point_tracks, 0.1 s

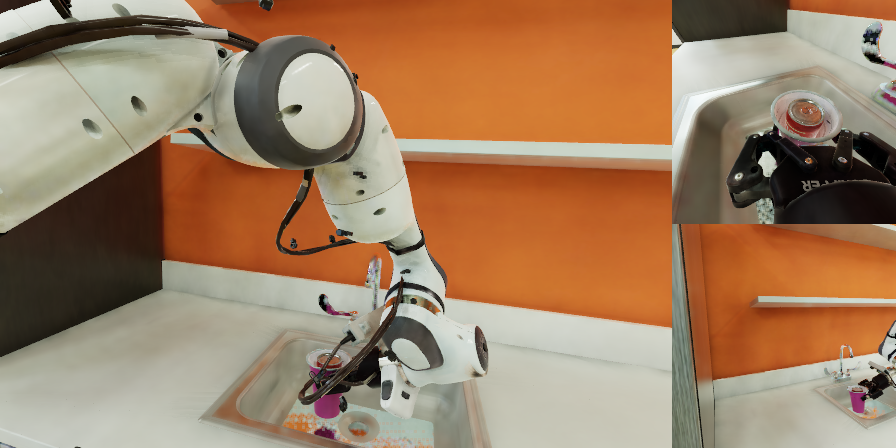R -14 327 724, -71 39 59, 60 -9 79, 81. Camera 548, 5 -99 -15
0: (372.5, 367.1, 0.653)
1: (314.4, 385.6, 0.684)
2: (343.3, 364.6, 0.764)

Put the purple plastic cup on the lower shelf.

0: (372.5, 367.6, 0.653)
1: (314.6, 385.7, 0.685)
2: (343.3, 364.8, 0.764)
